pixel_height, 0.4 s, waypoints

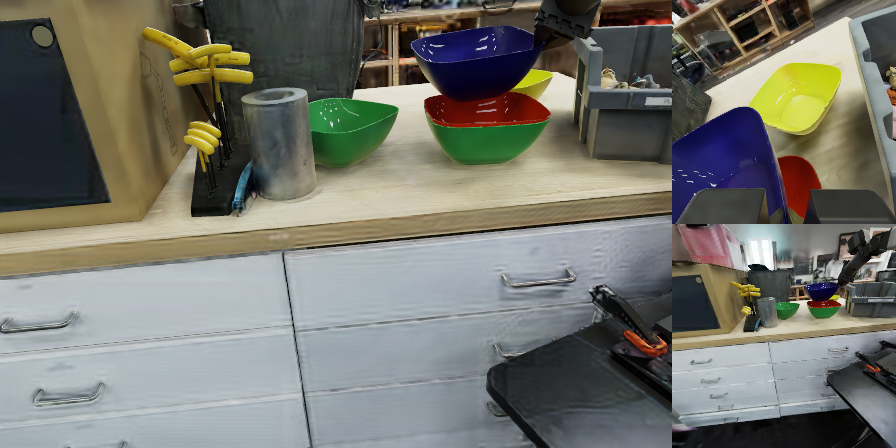R 314 132 783, -1 46 89, 91 38 -19, 3. Camera 316, -4 48 88, 100 7 0

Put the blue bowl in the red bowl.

R547048186504503505497
